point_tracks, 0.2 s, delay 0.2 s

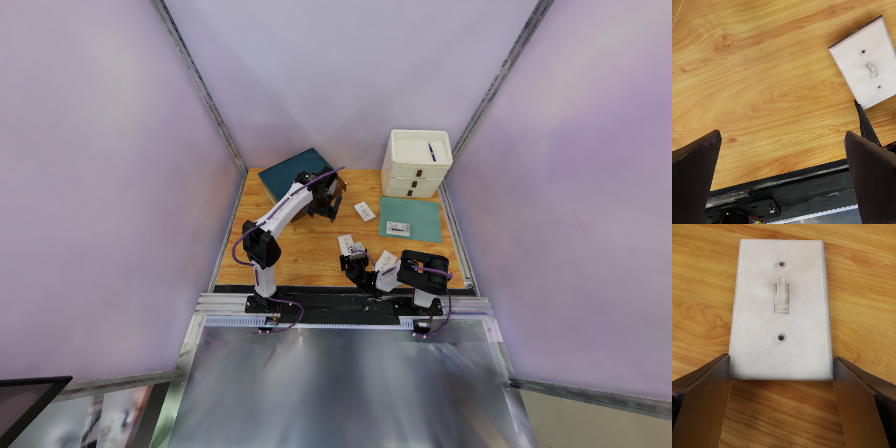R 66 144 990, -25 -62 74, 96 -24 12, 69. L -57 -31 907, 13 26 96, 94 26 -20, 85. Camera 954, 0 -50 -86
0: (358.8, 276.1, 0.901)
1: (341.0, 257.8, 0.984)
2: (359.5, 252.7, 0.995)
10: (316.5, 207.2, 0.792)
11: (334.3, 219.9, 0.896)
12: (311.2, 213.6, 0.917)

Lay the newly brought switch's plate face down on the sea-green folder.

0: (358.8, 276.1, 0.901)
1: (342.4, 257.4, 0.985)
2: (358.1, 253.1, 0.994)
10: (333.3, 219.3, 0.824)
11: (346.2, 226.0, 0.940)
12: (322.3, 225.3, 0.942)
